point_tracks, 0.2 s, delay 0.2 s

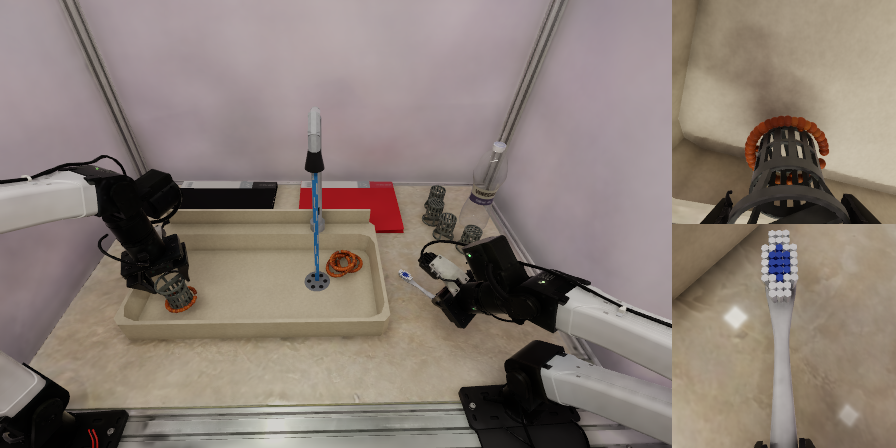R 222 162 695, -34 23 91, 72 -56 41, 12. L -337 119 658, 8 73 68, 90 -34 27, 57. Camera 638, 2 -75 -66
0: (481.1, 297.9, 0.585)
1: (434.9, 304.2, 0.688)
2: (443.7, 294.4, 0.701)
10: (141.6, 241.5, 0.576)
11: (189.6, 275.0, 0.668)
12: (150.3, 289.8, 0.647)

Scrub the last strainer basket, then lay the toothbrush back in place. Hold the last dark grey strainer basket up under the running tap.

0: (474.7, 288.4, 0.546)
1: (422.7, 293.6, 0.645)
2: (428.7, 288.2, 0.655)
10: (167.0, 230.9, 0.566)
11: (217.0, 257.4, 0.660)
12: (201.7, 267.7, 0.657)
